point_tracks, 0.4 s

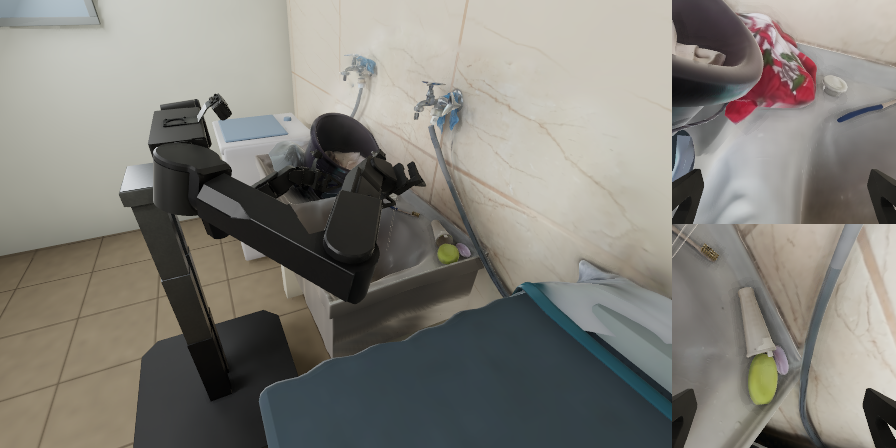R 196 -86 898, 71 23 66, 68 -46 -57, 99. L -9 -161 1254, 90 10 43, 38 31 -87, 99. Camera 855, 0 -83 -56
0: (380.1, 178.9, 0.819)
1: (390.5, 203.7, 0.932)
2: (425.4, 181.2, 0.864)
10: (304.3, 176.9, 1.203)
11: (339.7, 185.3, 1.202)
12: (328.1, 179.1, 1.306)

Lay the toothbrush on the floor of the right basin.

0: (380.1, 179.0, 0.818)
1: (390.5, 203.6, 0.932)
2: (425.4, 181.2, 0.864)
10: (312.6, 181.5, 1.145)
11: (347.7, 196.6, 1.135)
12: (340.3, 183.1, 1.236)
